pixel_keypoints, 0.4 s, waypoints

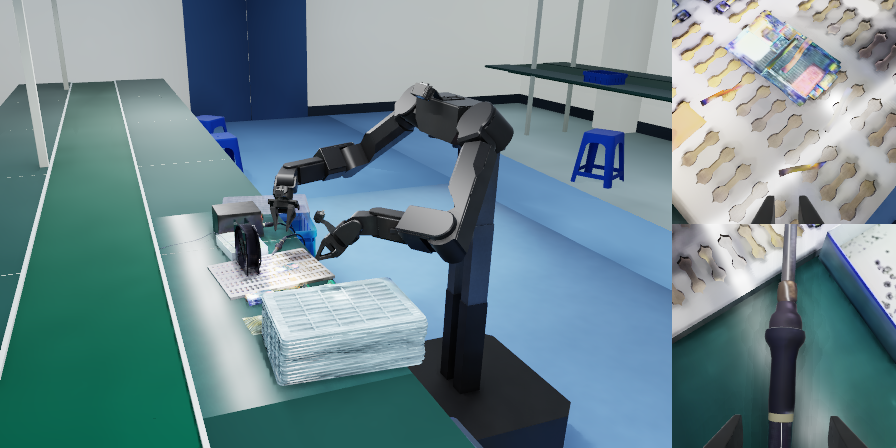R -185 12 2114, -8 95 -31, -99 -5 11, 36. L -49 97 1873, -67 59 45, 32 -32 89, 10. Camera 795, 0 -94 -34

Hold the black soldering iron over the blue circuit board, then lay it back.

done
